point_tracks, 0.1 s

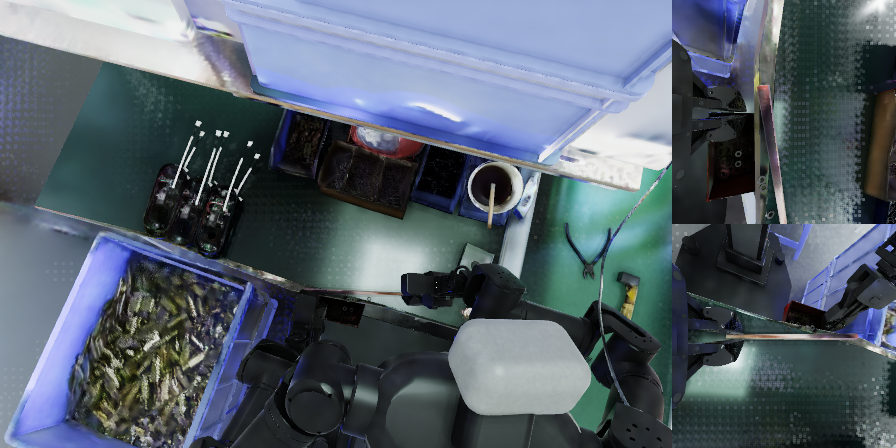R 179 181 1348, -43 19 88, 2 -98 22, 7. L -49 212 1413, 18 -35 92, 97 21 -12, 3. Camera 1367, 0 -21 -98
0: (432.7, 290.2, 1.242)
1: (405.2, 299.0, 1.345)
2: (405.1, 288.6, 1.350)
10: (307.5, 325.2, 1.303)
11: (321.9, 302.9, 1.412)
12: (313.7, 301.0, 1.414)

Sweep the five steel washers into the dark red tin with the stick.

0: (432.7, 290.2, 1.242)
1: (405.2, 297.7, 1.345)
2: (405.1, 289.9, 1.350)
10: (312.8, 326.4, 1.302)
11: (326.4, 303.8, 1.411)
12: (319.2, 302.2, 1.413)
